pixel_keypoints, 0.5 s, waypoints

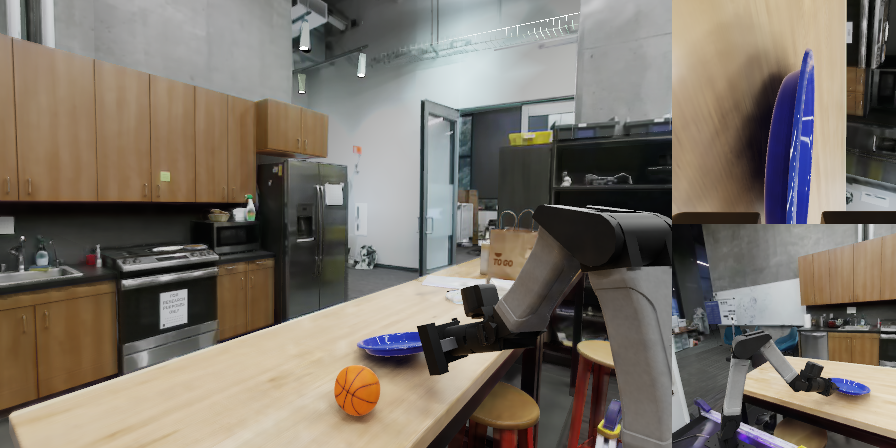R 229 275 827, -54 36 76, -21 -93 30, 4. Camera 406, 2 -100 -7

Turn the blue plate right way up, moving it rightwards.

R645692492603705495601694492
